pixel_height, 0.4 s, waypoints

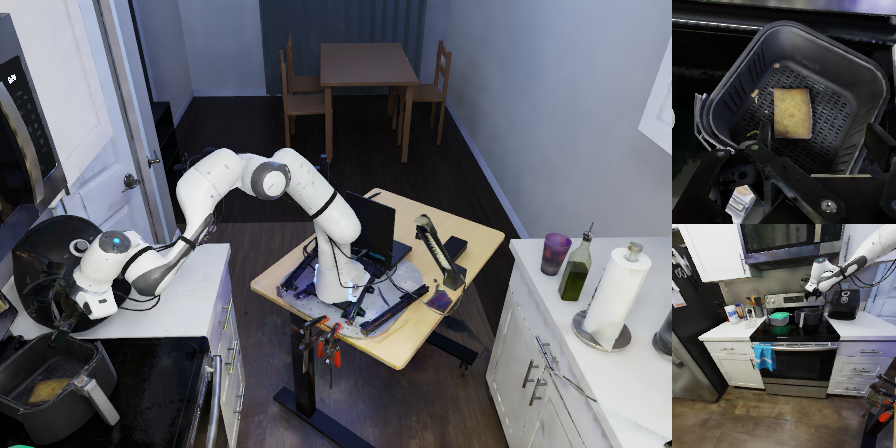R -704 941 897, -61 79 -7, -12 -1 99, 80. Camera 1160, 0 56 83, 100 0 0

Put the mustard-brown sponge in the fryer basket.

R057335217500500500499
